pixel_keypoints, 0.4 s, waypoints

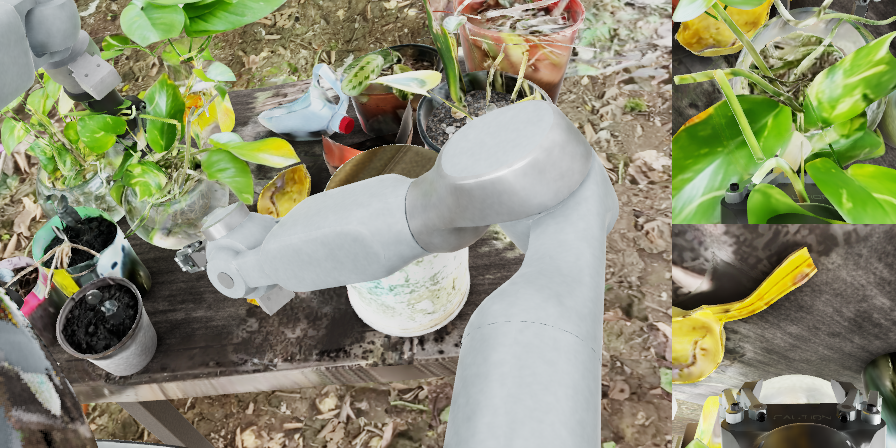R -201 19 1049, -36 -5 93, -76 59 -27, 77. L -296 -98 1089, 27 55 79, -66 70 -27, 0. Camera 867, -17 -58 -80

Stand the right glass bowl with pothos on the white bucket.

R379505491387465490338517491 L288341499322425497331412497
